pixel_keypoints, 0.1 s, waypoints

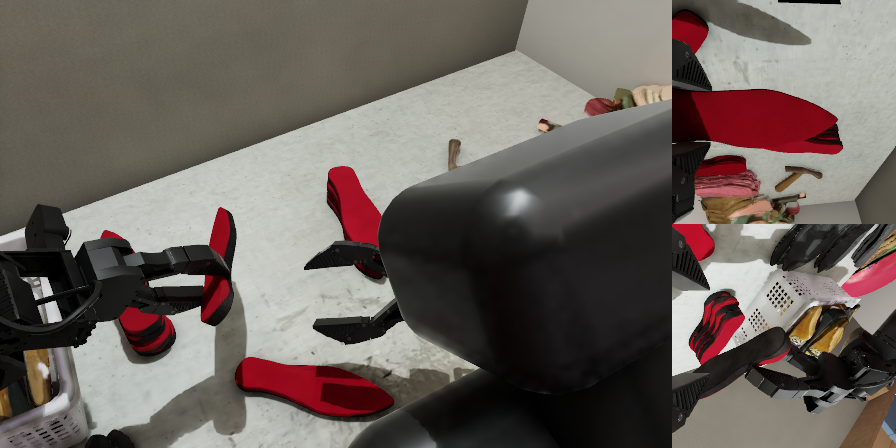R -32 95 707, -98 10 20, -13 -98 -16, 76. L -166 75 697, 63 9 78, 59 -70 -40, 49. Camera 766, 0 -68 -73

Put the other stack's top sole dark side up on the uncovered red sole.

R575570512489633502481529483 L305598486400577480394598460
